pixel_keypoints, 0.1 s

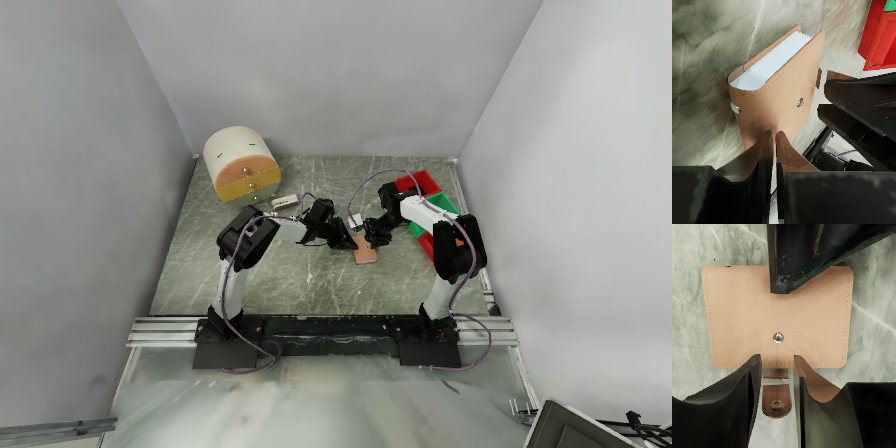R 125 67 1025, -55 53 65, -19 -84 52, 23. L 65 76 1039, 80 20 57, 58 -53 -62, 0. Camera 956, 3 -52 -85

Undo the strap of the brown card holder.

R555502496534538493531519499 L492525505521532506517536506
